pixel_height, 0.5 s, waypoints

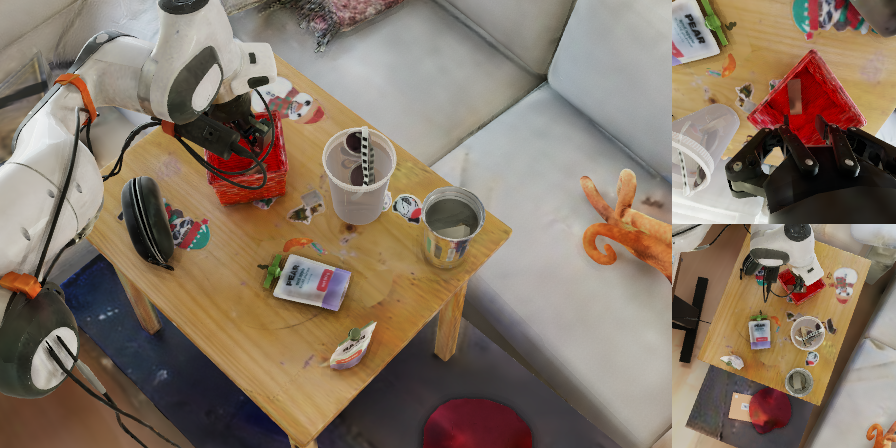R -155 1089 802, 13 99 3, -83 10 55, 46. Camera 1180, 0 86 51, 100 0 0

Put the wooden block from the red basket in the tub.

R255169021500500500499
